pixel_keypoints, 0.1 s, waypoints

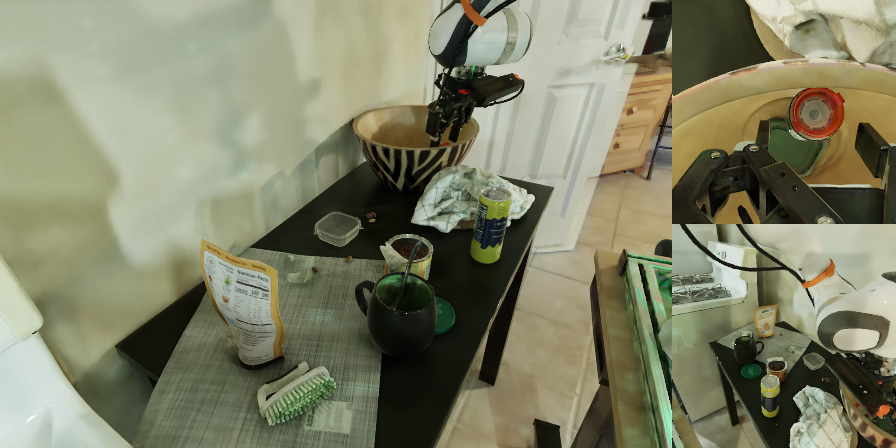R 257 -194 1015, -7 76 65, -76 38 -52, 66. Camera 537, -4 -84 -55

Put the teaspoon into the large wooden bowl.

R622280458619350460597363462
